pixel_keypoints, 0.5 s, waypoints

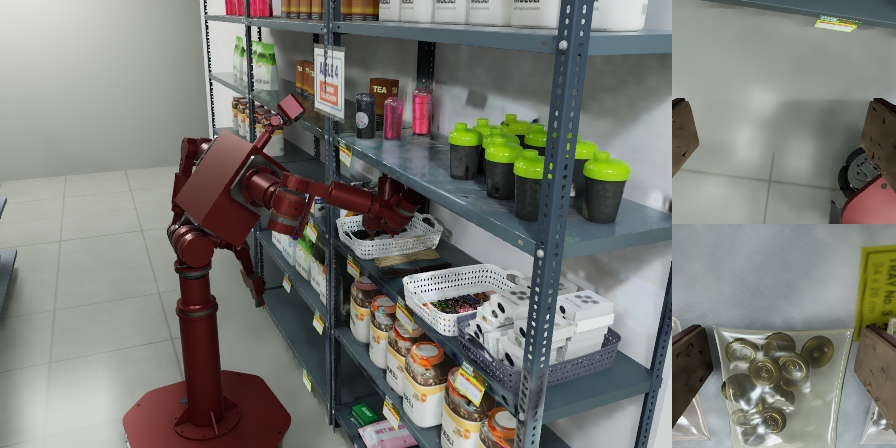R 164 69 2137, -2 92 40, 93 -13 35, 66. L -348 338 2666, 20 88 44, 50 30 -81, 74. Base. Head -30 56. Camera 814, 0 -94 -34

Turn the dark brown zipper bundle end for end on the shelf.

R549481493537528499555523497 L416579500 B500500500
